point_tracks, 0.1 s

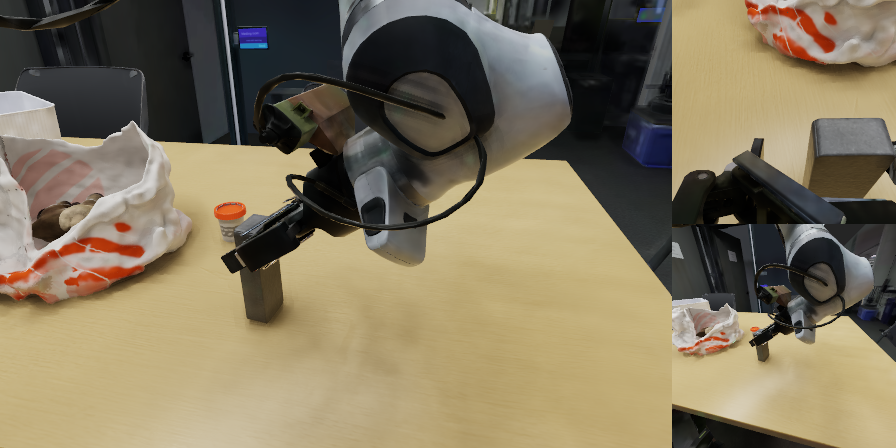R -99 25 507, -77 39 50, 36 -40 85, 88. Camera 352, -2 -89 -45
0: (329.9, 202.2, 0.447)
1: (222.5, 268.5, 0.462)
2: (272.2, 226.8, 0.553)

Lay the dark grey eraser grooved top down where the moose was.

0: (352.6, 223.5, 0.460)
1: (237.7, 268.8, 0.473)
2: (284.9, 226.0, 0.563)
